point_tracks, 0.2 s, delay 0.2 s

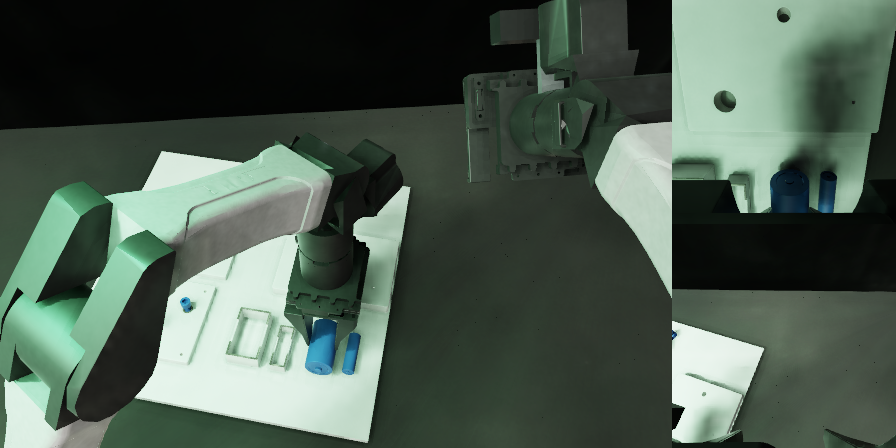R 180 -59 691, -11 -12 99, 99 -9 9, 70. L -17 134 760, 1 57 82, 98 14 -11, 28. Camera 717, 0 -63 -78
0: (555.2, 174.0, 0.573)
1: (464.6, 171.9, 0.687)
2: (546.4, 165.2, 0.695)
10: (318.4, 288.5, 0.661)
11: (341.9, 342.3, 0.757)
12: (301.7, 336.0, 0.762)

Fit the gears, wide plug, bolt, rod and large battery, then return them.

0: (555.1, 174.3, 0.573)
1: (464.7, 172.0, 0.687)
2: (546.2, 165.4, 0.695)
10: (317.5, 276.8, 0.644)
11: (329.5, 331.7, 0.741)
12: (312.3, 329.0, 0.744)
